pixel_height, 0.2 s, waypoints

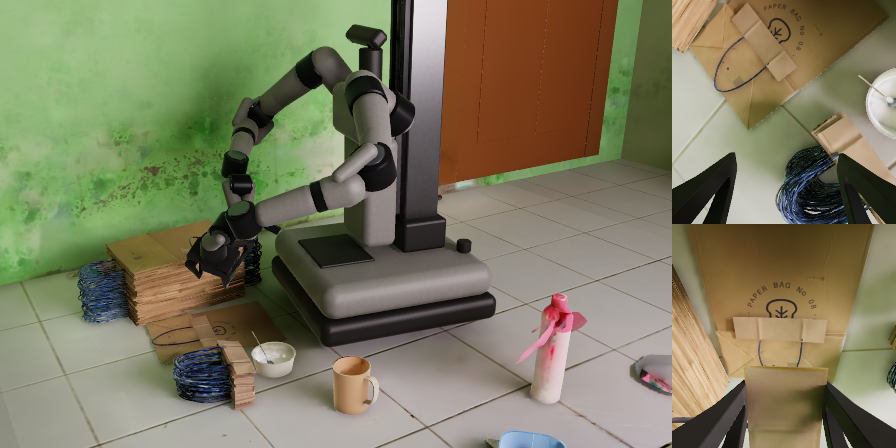R -260 710 1689, -16 99 1, 42 7 -91, 44. L -280 679 1496, -13 88 46, 93 26 -24, 64. Base. Camera 921, 0 34 94, 100 0 0

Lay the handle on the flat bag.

R233261206498521496495 L222297215505480496501 B500500500
